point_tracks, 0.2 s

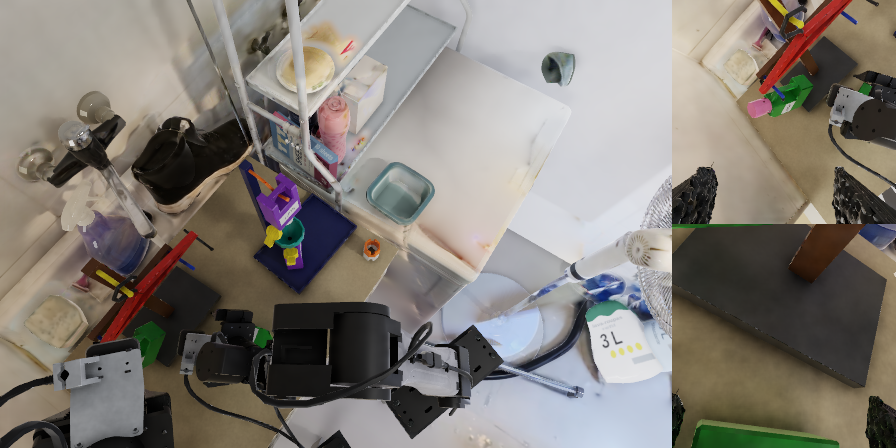R -236 218 840, -65 -9 75, 18 -98 4, 90. L -226 185 439, -43 -15 89, 90 -8 43, 58. Camera 987, 0 -39 -92
0: (244.1, 357.4, 0.750)
1: (208.0, 365.7, 0.838)
2: (218.7, 309.2, 0.842)
10: (107.5, 490.8, 0.333)
11: (153.3, 398.4, 0.456)
12: (66.3, 418.2, 0.423)

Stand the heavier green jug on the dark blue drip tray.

0: (236.1, 371.0, 0.732)
1: (185.7, 375.5, 0.801)
2: (194.8, 317.5, 0.793)
10: (107.6, 490.5, 0.333)
11: (153.5, 398.3, 0.456)
12: (66.0, 418.2, 0.423)
